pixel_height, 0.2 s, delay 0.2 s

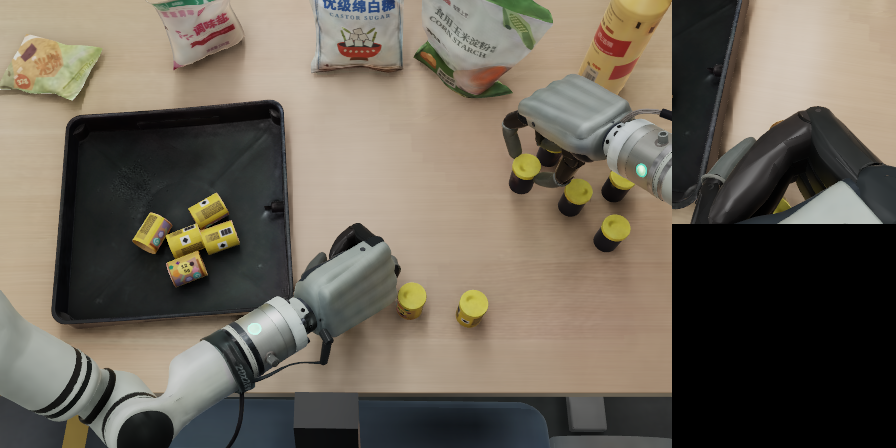R 197 785 405, -37 90 -21, -58 -6 81, 29, tips -19 95 120, -35 120 144, -32 75 86, -48 77 74, -62 75 62. L -14 818 309, -10 78 62, 99 0 16, 44, tips 4 90 125, 20 129 145, 21 76 82, 37 80 72, 54 79 61. Camera 867, -3 92 39, 100 3 0

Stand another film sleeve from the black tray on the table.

R507168094501493501493t500500500 L329251063471492496506t500500500i500499500r500500500
